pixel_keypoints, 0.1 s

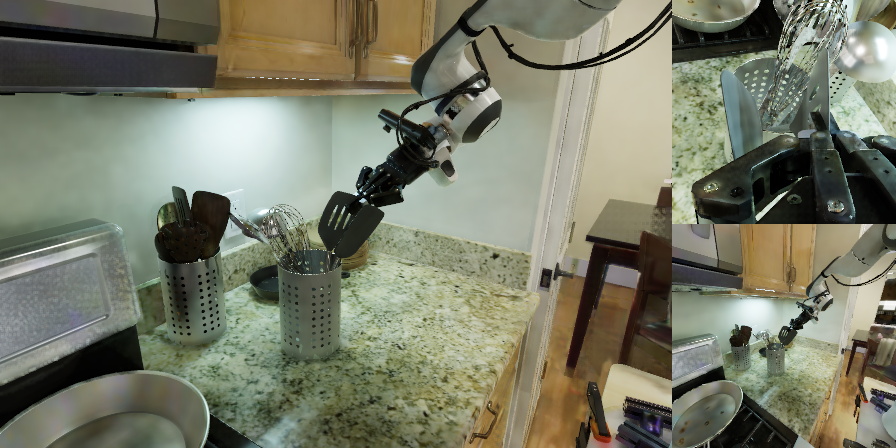R 33 -34 821, -78 62 -11, -48 -48 74, 3. Camera 493, 1 -95 -32

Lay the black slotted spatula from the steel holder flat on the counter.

R564413500520471504515465499
